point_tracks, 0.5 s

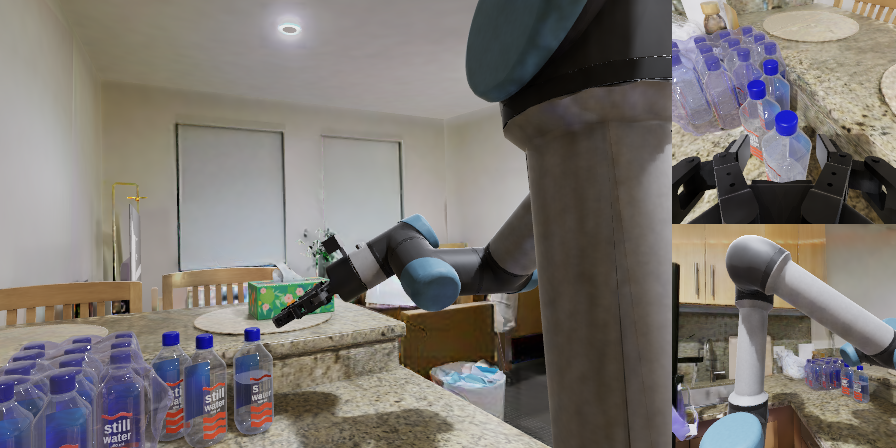R -92 167 710, -85 52 7, 9 2 100, 59. Camera 357, -2 -100 2
0: (341.5, 281.7, 0.702)
1: (280.6, 320.4, 0.670)
2: (290.0, 311.0, 0.749)

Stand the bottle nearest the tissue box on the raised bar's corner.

0: (308.9, 301.4, 0.709)
1: (248.3, 339.6, 0.684)
2: (259.0, 330.2, 0.750)
